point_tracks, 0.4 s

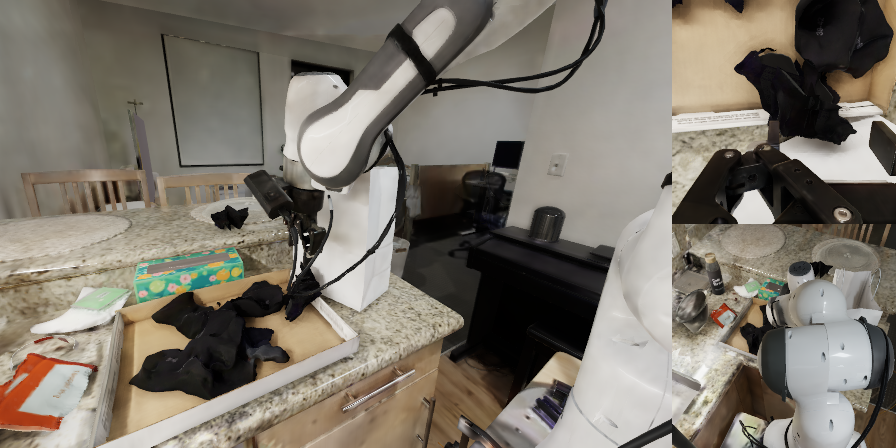R -78 62 593, -14 85 51, -54 -50 68, 68. Camera 401, 4 -95 -30
0: (304.9, 203.7, 0.532)
1: (309.6, 264.4, 0.563)
2: (291.6, 241.4, 0.623)

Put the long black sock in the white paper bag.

0: (312.5, 218.0, 0.518)
1: (312.7, 276.9, 0.560)
2: (297.3, 248.7, 0.618)
